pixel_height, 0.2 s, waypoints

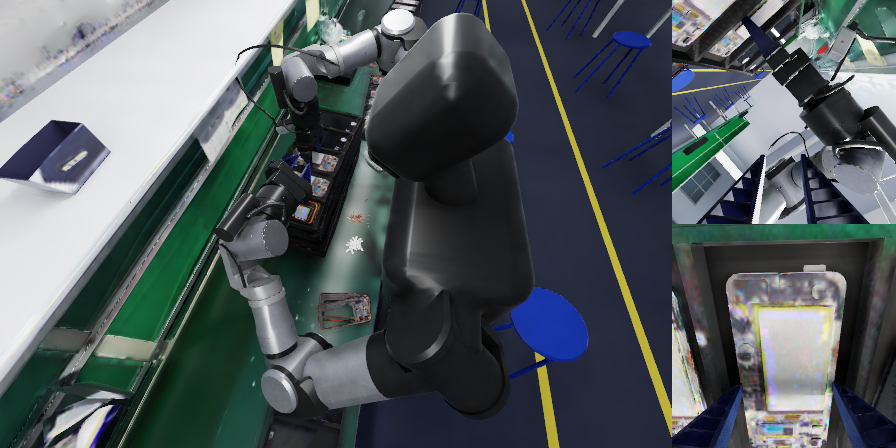R -77 648 659, 0 100 1, 31 -1 95, 74. L -89 489 483, 21 25 94, -73 -61 32, 32. Camera 884, 0 86 52, 100 0 0

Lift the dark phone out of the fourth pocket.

R315158235500500500513 L302162393507510536501
